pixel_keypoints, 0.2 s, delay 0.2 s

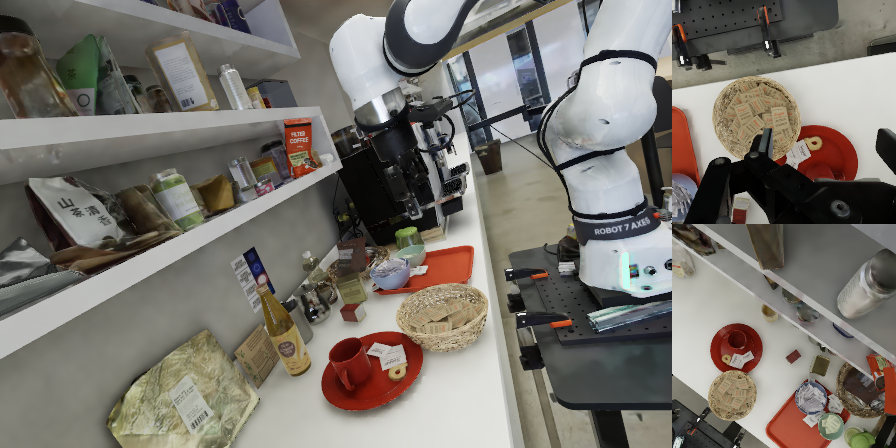R 166 -29 608, 45 87 19, -46 41 -79, 88. Camera 530, -37 -91 -20

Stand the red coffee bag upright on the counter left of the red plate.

R557380554588454531574475561
